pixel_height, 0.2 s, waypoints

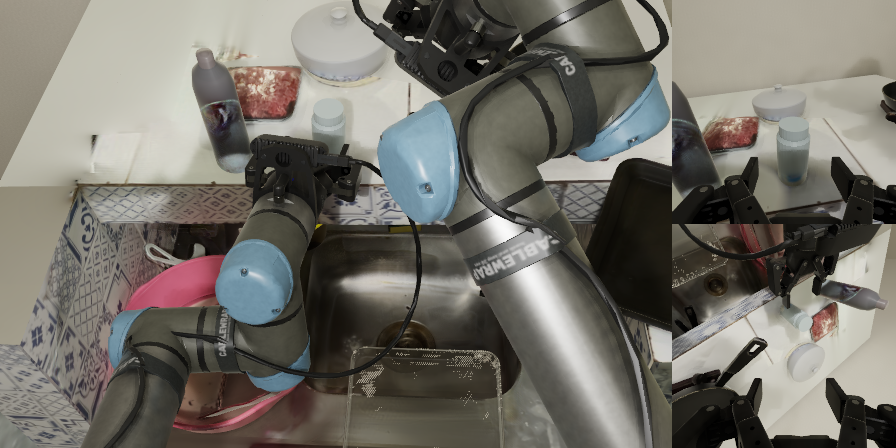R 52 517 647, -30 77 56, -77 -54 33, 68. L -90 690 687, 18 29 94, 98 7 -20, 77. Camera 1169, -7 78 62, 100 9 0

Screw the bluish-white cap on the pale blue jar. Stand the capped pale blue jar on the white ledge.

done
